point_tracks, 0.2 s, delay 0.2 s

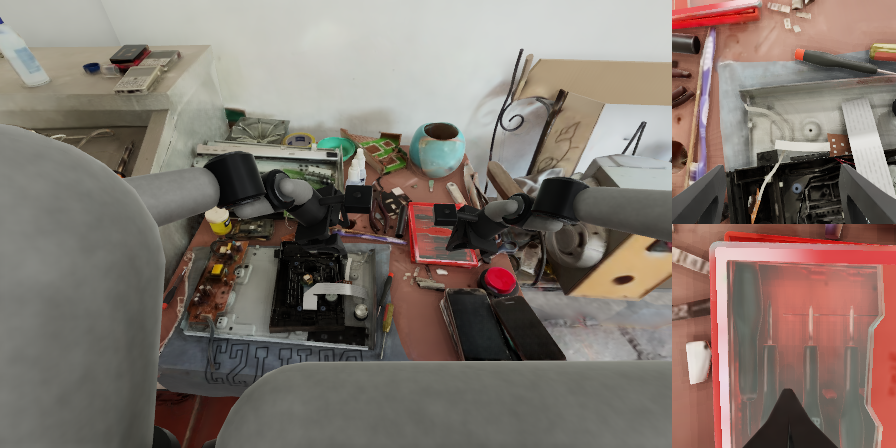R 260 54 681, -37 52 77, 10 -80 59, 0. L 12 24 573, 55 50 67, -12 84 -53, 59. Base. Camera 556, 1 -69 -72
0: (492.1, 219.8, 0.588)
1: (451.9, 251.7, 0.675)
2: (450.7, 244.2, 0.686)
10: (303.0, 202.4, 0.493)
11: (339.9, 255.4, 0.553)
12: (344.5, 219.6, 0.594)
base: (0.000, 0.000, 0.000)

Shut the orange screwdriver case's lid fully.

0: (507.8, 200.0, 0.543)
1: (463.5, 241.9, 0.623)
2: (460.3, 224.1, 0.649)
10: (303.1, 202.4, 0.493)
11: (339.8, 255.7, 0.553)
12: (344.5, 219.3, 0.595)
base: (0.000, 0.000, 0.001)
